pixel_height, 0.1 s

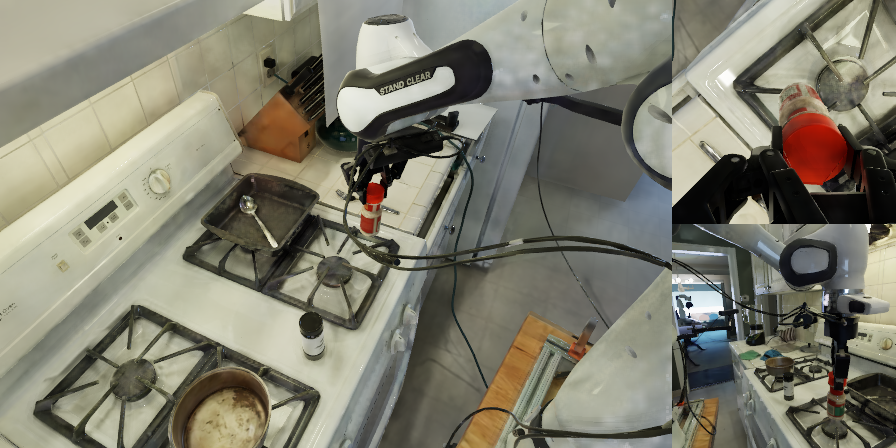R 77 590 661, 0 100 -4, -91 -1 -41, 45. Camera 783, 0 71 70, 100 0 0

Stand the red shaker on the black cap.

R365200212504502500460
